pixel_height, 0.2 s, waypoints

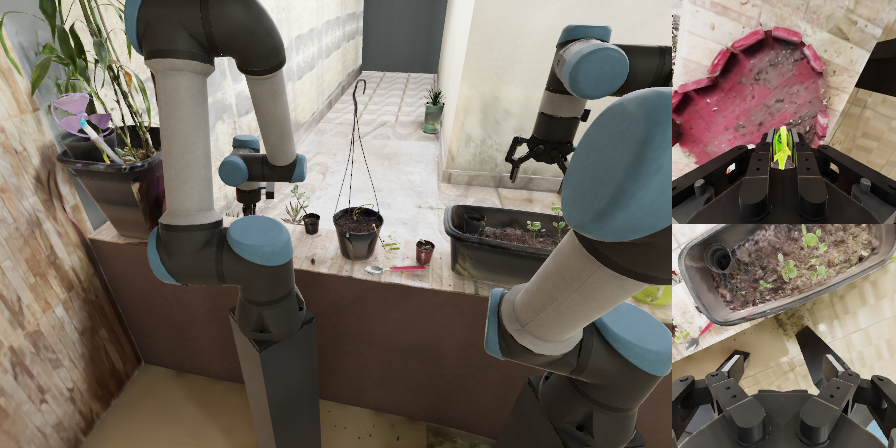R 433 357 703, 0 100 -2, 80 -1 -60, 85. L -276 655 970, -7 99 -9, 13 -8 -99, 17. Camera 712, 0 55 84, 100 0 0

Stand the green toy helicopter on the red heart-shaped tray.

L250233049501497499483
